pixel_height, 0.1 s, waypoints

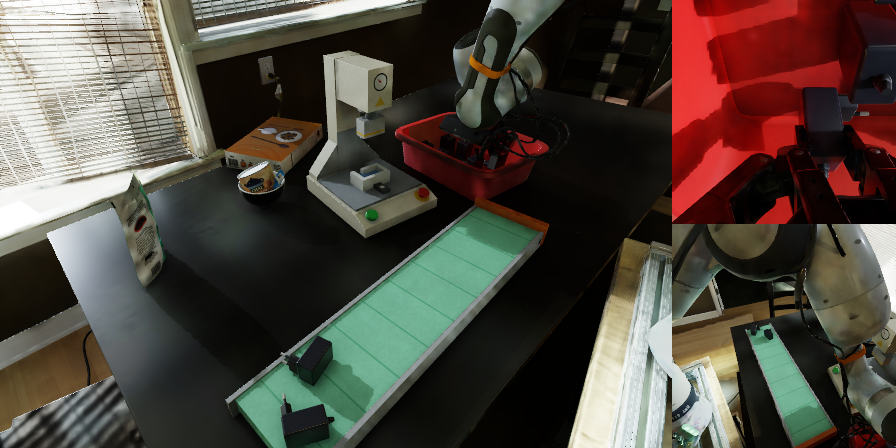R 410 472 942, 41 88 22, -53 3 85, 28. Camera 535, -3 59 81, 100 4 0

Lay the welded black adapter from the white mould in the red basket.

R489153055503498501472
